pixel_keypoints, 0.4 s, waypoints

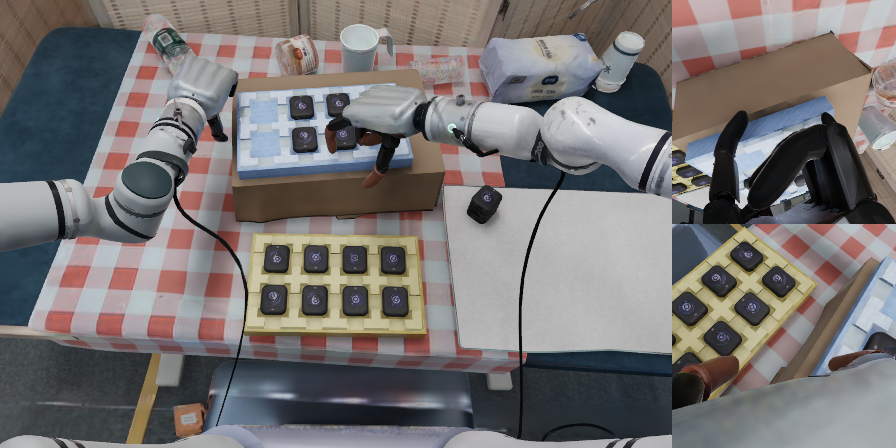R 25 -92 701, -48 67 56, -64 -71 31, 68, tips -6 81 137, -11 136 158, -17 76 90, -33 82 79, -47 83 64. L -187 -184 780, 39 27 88, 10 -96 25, 74, tips 30 82 134, 44 144 144, 33 86 79, 49 84 69, 60 88 52. Camera 723, 2 -50 -87

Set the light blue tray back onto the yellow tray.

R614288538564403502541339531t500501499i500499500m500500500 L341279500395303499386374501t500500500i500501500
